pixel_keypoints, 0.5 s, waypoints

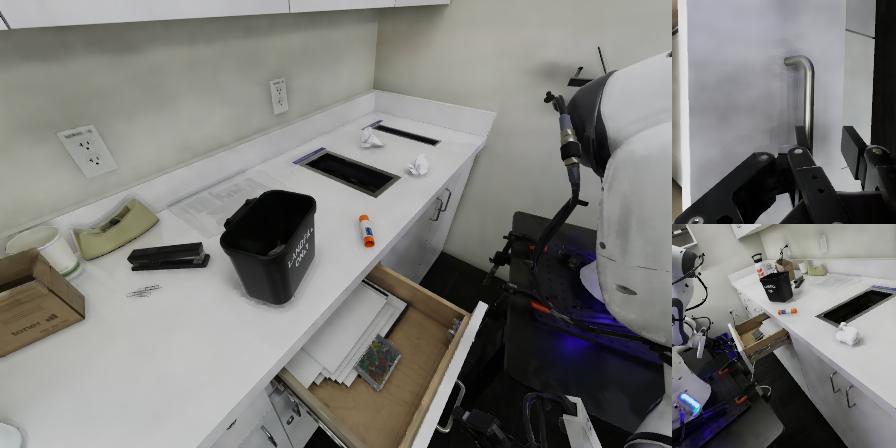R 241 373 511, -43 3 90, 49 84 21, 30. Camera 487, 0 -76 -65

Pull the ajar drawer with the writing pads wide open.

R690856510620773510628797508
